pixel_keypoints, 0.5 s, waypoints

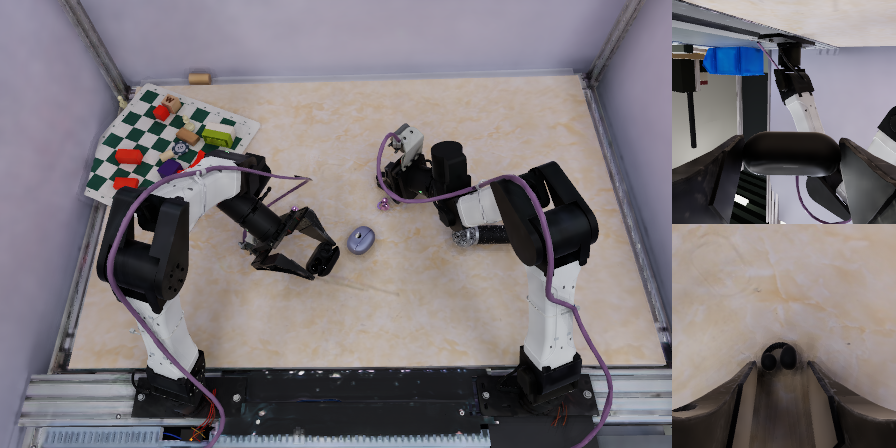R 113 -103 1116, -67 -36 65, 68 -65 34, 37. L -35 62 919, 72 63 30, 49 -76 42, 69. Camera 960, -4 -47 -88

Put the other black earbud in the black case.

R591455505539441503557415505 L431488500487535491474566510
